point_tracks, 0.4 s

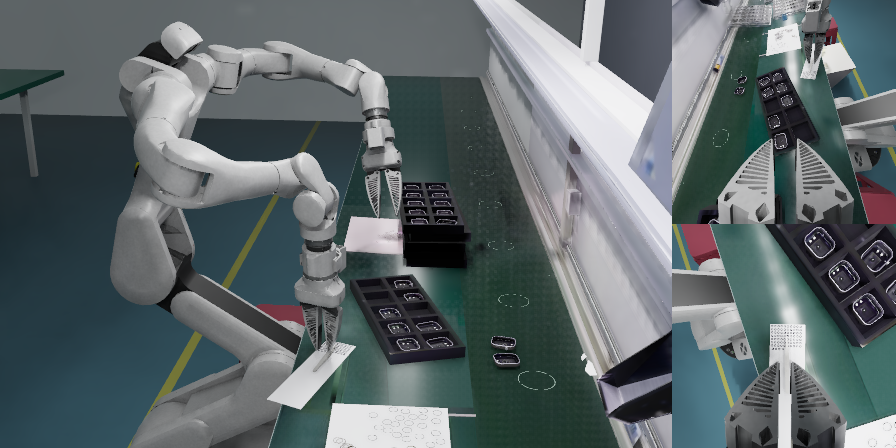R -26 258 1715, 3 90 43, 91 15 -38, 19. L 131 -32 2033, 10 98 -19, -98 13 17, 38. Camera 870, 0 -94 -34
0: (321.6, 295.9, 1.663)
1: (315.8, 342.0, 1.722)
2: (332.2, 345.8, 1.708)
10: (382.0, 166.2, 2.056)
11: (375.9, 212.9, 2.038)
12: (398.3, 209.8, 2.028)

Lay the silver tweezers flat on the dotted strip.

0: (319.5, 272.5, 1.608)
1: (309.7, 320.0, 1.672)
2: (335.8, 325.5, 1.649)
10: (381.9, 166.2, 2.057)
11: (375.7, 213.0, 2.038)
12: (398.7, 209.8, 2.028)
